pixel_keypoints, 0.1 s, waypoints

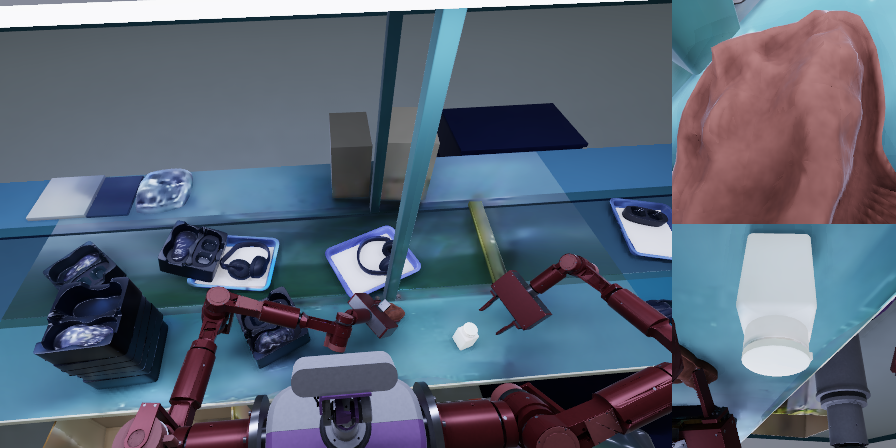R 506 311 1143, -51 68 53, 35 72 -60, 79. L 185 319 1268, 54 16 83, 62 60 -51, 92. Camera 1215, -1 -65 -76

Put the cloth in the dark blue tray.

R683612500645622502665666497 L536637506563652503539615507
